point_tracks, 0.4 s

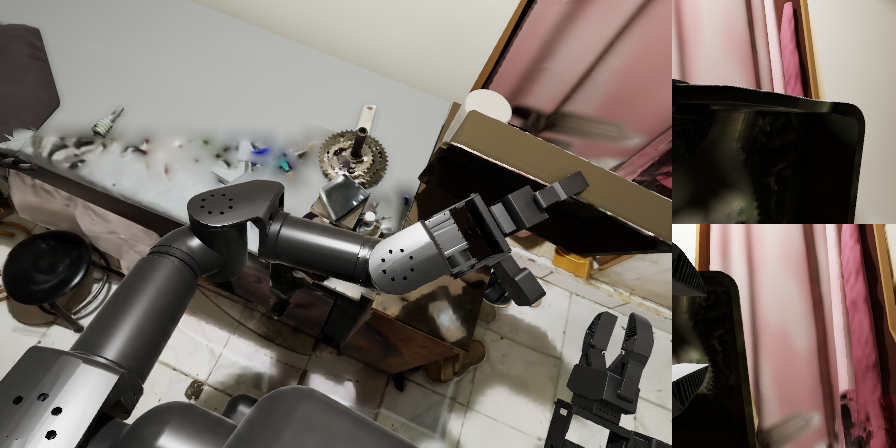R 464 151 642, 42 -89 19, -7 18 98, 56. L 377 -66 618, 90 -42 14, -4 23 97, 1. Camera 826, 9 -40 -91
0: (601.6, 389.1, 0.619)
1: (642.5, 318.6, 0.605)
2: (605.6, 316.2, 0.680)
10: (513.8, 213.9, 0.602)
11: (573.8, 184.0, 0.629)
12: (582.5, 179.4, 0.608)

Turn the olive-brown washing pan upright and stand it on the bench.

0: (601.5, 389.1, 0.619)
1: (643.0, 318.7, 0.604)
2: (605.2, 316.2, 0.681)
10: (491.4, 163.8, 0.552)
11: (553.3, 130.6, 0.584)
12: (561.5, 123.7, 0.564)
